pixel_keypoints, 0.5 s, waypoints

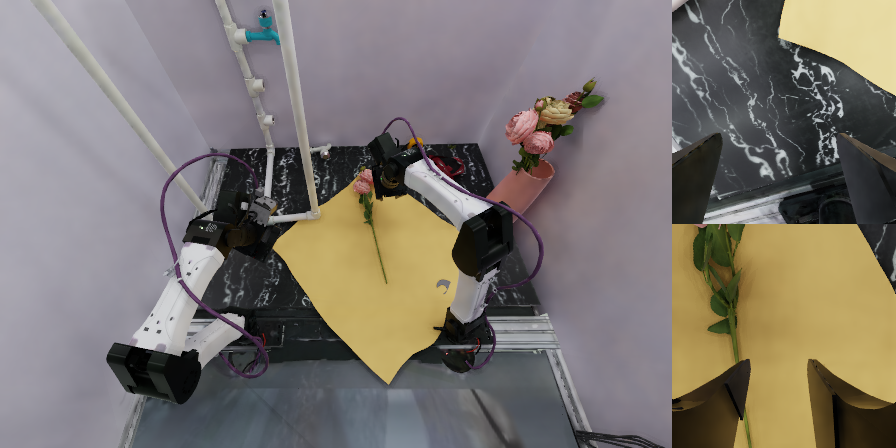R 171 -97 866, 8 1 100, 98 -16 -8, 43. L -237 62 774, 9 3 100, 89 44 -10, 86. Camera 852, -2 -51 -86

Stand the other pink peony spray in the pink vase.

R545444557533466543548463549 L400535500
